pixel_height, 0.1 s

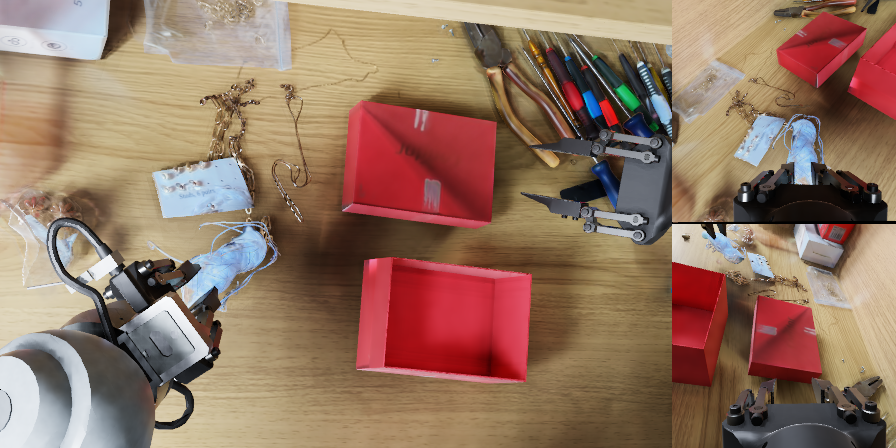R 397 802 238, -68 68 28, 8 -32 94, 42. L 104 812 130, 38 81 44, 64 11 -76, 20. Camera 859, 25 94 21, 97 -26 0

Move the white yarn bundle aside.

R538172057500500500501 L210314046500500500495
